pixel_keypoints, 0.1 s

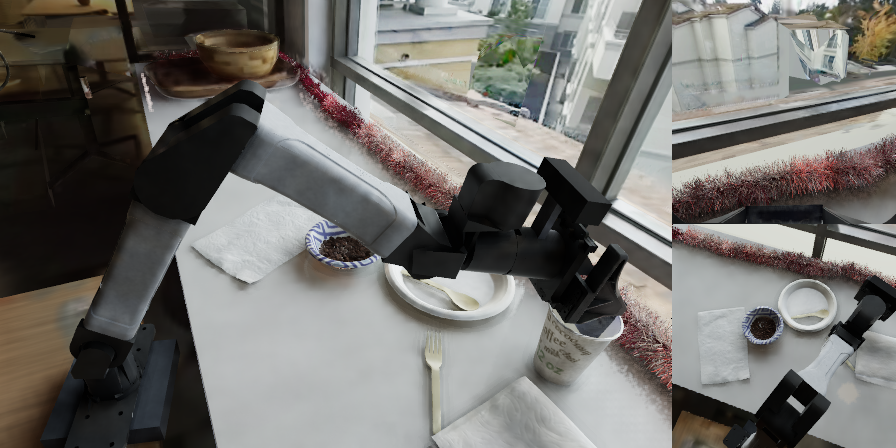R 324 81 518, 98 11 13, 4 58 -81, 65. Camera 507, 4 -82 -58

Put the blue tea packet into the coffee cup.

R667600519734578529775660518
